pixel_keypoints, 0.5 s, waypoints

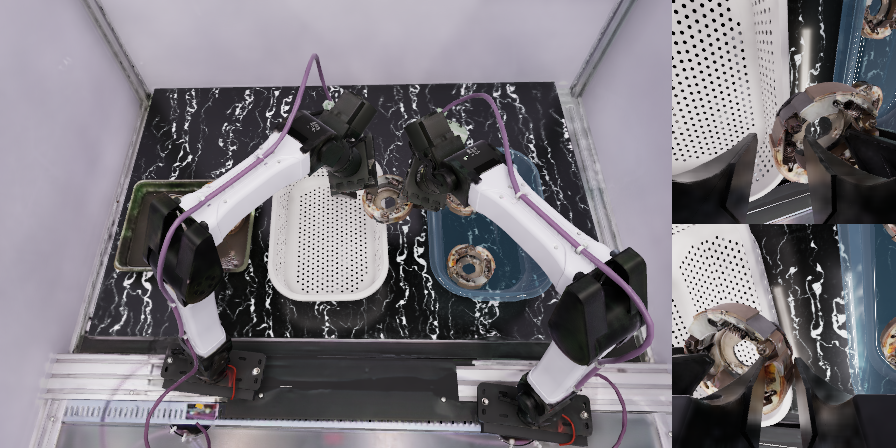R 142 -50 912, -11 -4 99, 94 31 12, 24. L 54 -66 921, 36 10 93, 93 -15 -34, 40. Camera 973, -4 -48 -88

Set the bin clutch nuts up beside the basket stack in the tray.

R593459497569457498578463495 L506433498546447496513454499
